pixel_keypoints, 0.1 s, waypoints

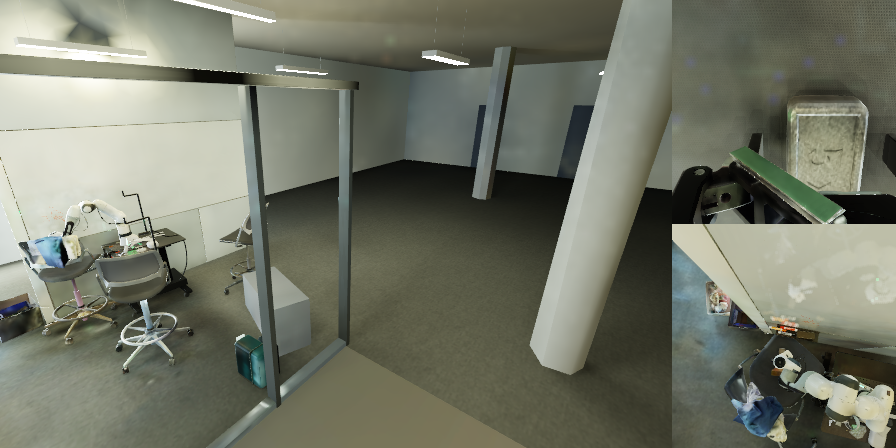R -2958 417 3518, 0 93 36, -56 30 -77, 84. Camera 1611, 0 -94 -35

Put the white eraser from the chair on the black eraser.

R225542500232556495225559504
